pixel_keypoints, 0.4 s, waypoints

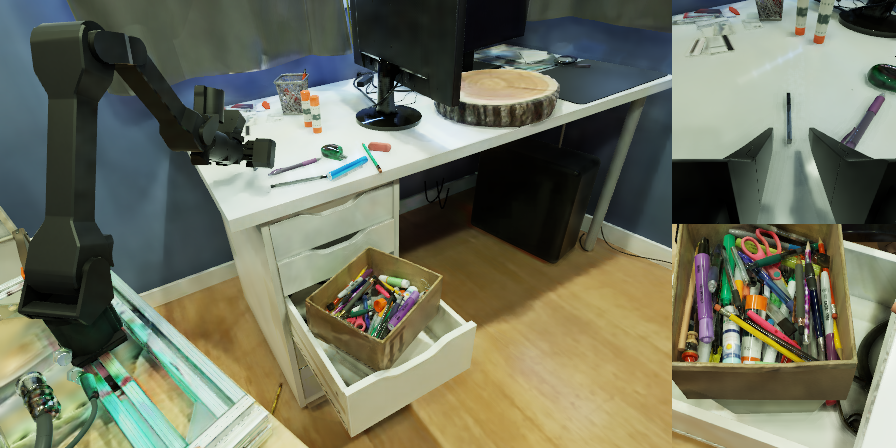R -204 -156 960, 27 1 96, 96 9 -27, 33. Camera 432, -8 -83 -56

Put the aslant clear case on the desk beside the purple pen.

R376360447393377455418378451
